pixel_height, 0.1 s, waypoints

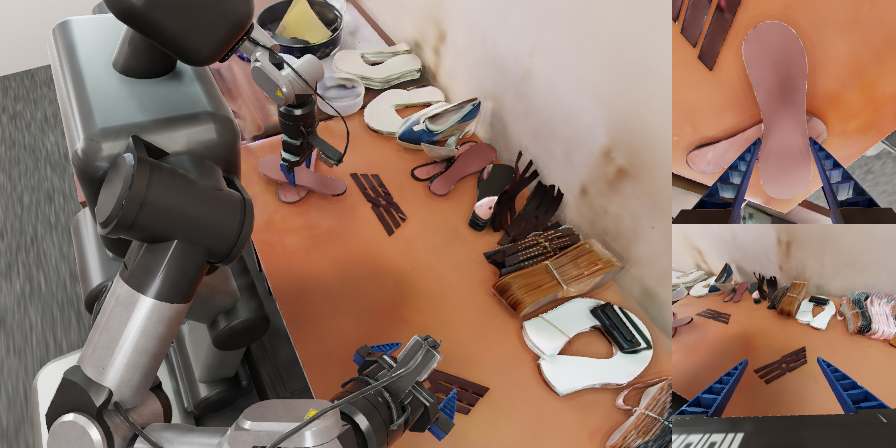R 135 723 252, 56 59 58, 72 0 -70, 101. L -90 912 834, 2 100 -6, -47 -4 -88, 67. Camera 958, 0 80 59, 100 0 0

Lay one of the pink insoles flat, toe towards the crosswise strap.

L306187043499573496478
